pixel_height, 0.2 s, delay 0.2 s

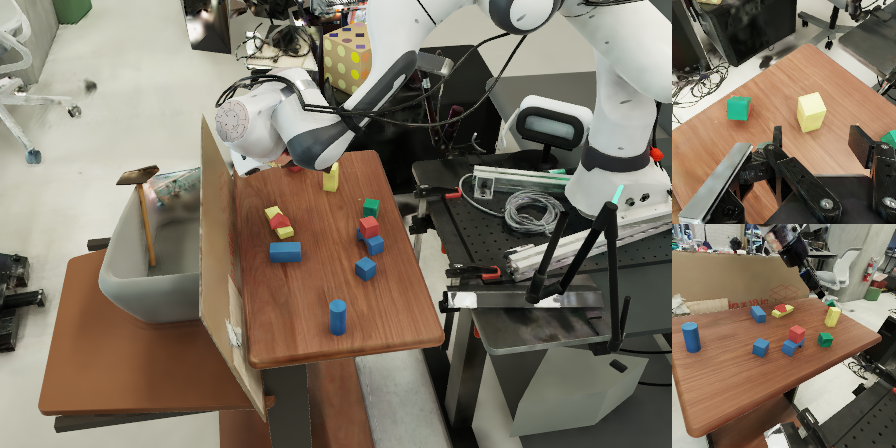R -53 807 1160, 35 68 64, 86 4 -51, 66. Camera 913, 0 64 76, 100 0 0

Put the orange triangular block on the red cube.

R293180107455553537501
